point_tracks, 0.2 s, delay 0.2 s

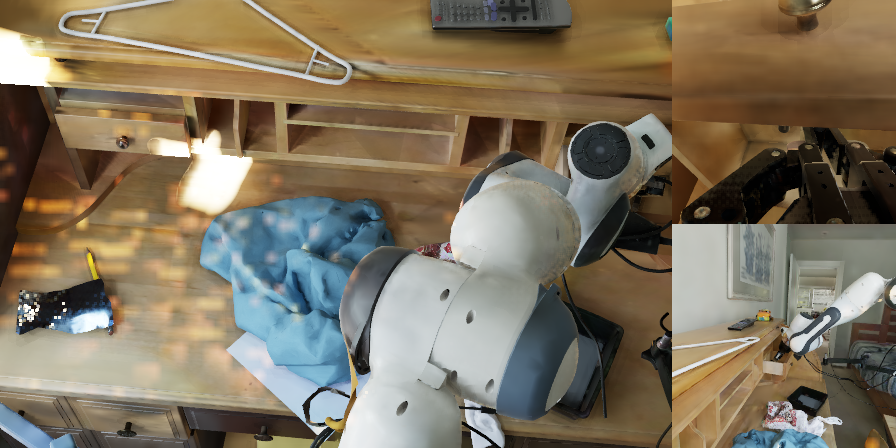R 432 -55 1427, 36 10 93, -91 -15 38, 9. Camera 1352, 0 -56 -83
0: (614.6, 176.3, 1.315)
1: (631.9, 189.2, 1.421)
2: (611.9, 186.6, 1.432)

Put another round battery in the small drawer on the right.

0: (614.6, 176.3, 1.315)
1: (635.7, 189.7, 1.419)
2: (608.2, 186.2, 1.434)
